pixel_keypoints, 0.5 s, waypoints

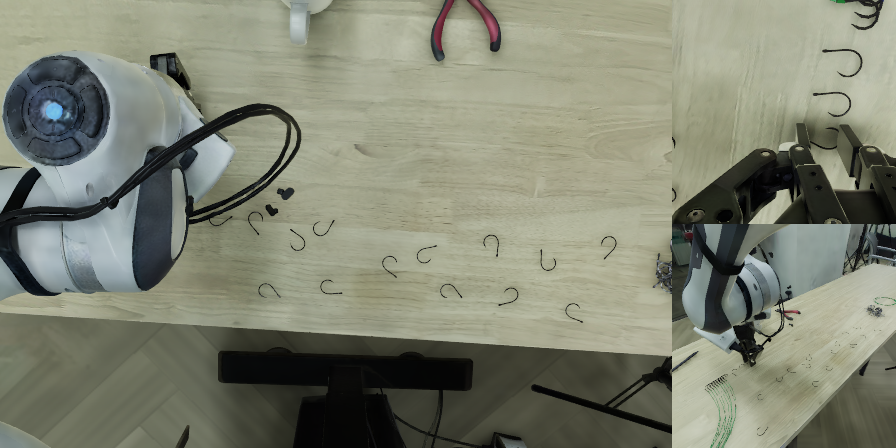R -170 -122 729, 2 -15 99, -12 -98 -15, 28. Camera 751, -2 15 -99

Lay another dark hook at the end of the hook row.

R328343498359360495356334501
